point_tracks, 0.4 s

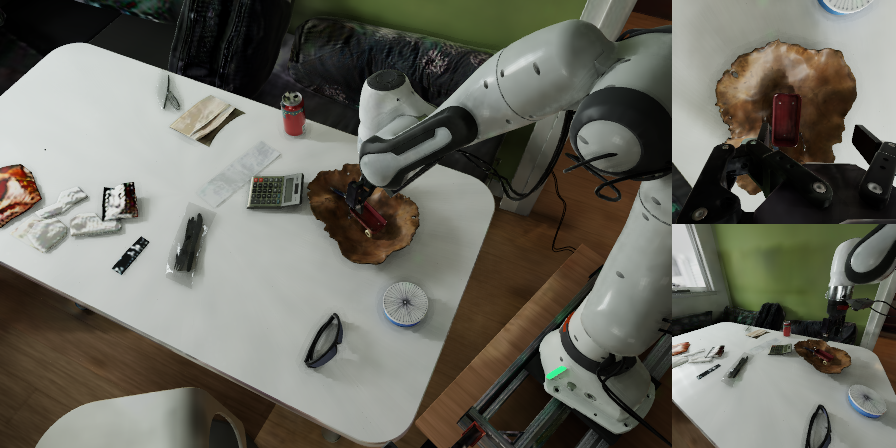R 87 -51 1203, 0 59 81, -76 52 -38, 89. Camera 1135, -1 -55 -83
0: (377.3, 165.7, 1.106)
1: (391.2, 189.7, 1.224)
2: (356.2, 213.8, 1.182)

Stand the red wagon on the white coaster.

0: (372.3, 166.8, 1.161)
1: (386.7, 187.2, 1.279)
2: (353.1, 211.3, 1.242)
